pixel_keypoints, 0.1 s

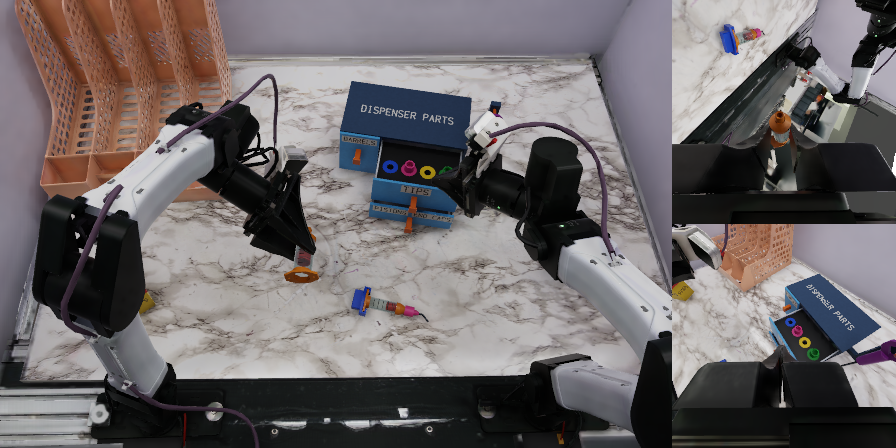R 168 -72 891, -74 -42 52, 64 -68 36, 0. L -49 32 811, 81 53 27, 55 -50 -67, 28. Camera 917, 1 -50 -87

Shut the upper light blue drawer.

R662514506604461524613453522 L397467500470528512464538489
